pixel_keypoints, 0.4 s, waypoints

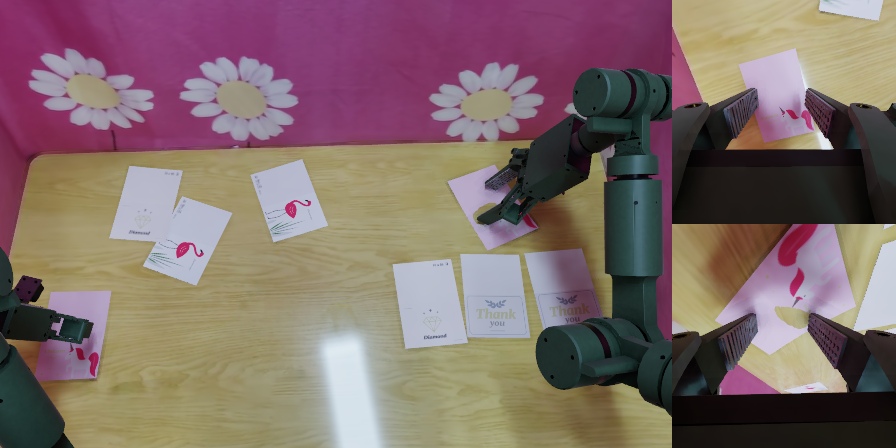R 257 -38 1048, -37 33 87, -29 85 -44, 61. L -395 146 913, 6 22 97, 97 21 -11, 59. Camera 929, 0 -46 -89

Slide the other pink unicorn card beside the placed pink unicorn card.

R688426500651438500637492504 L186640500257659500205640500
